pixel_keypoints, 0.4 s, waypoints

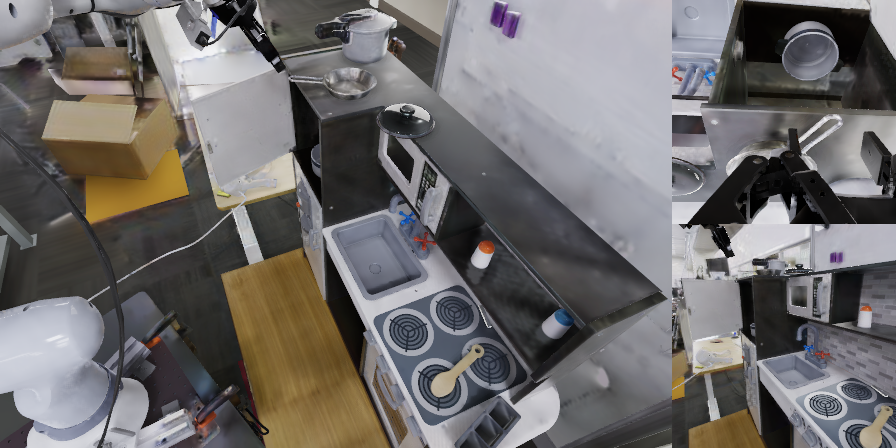R -132 -351 790, 41 39 82, -44 -71 55, 51. Camera 816, 0 -66 -75

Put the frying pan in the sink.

R417159553452246514457228517
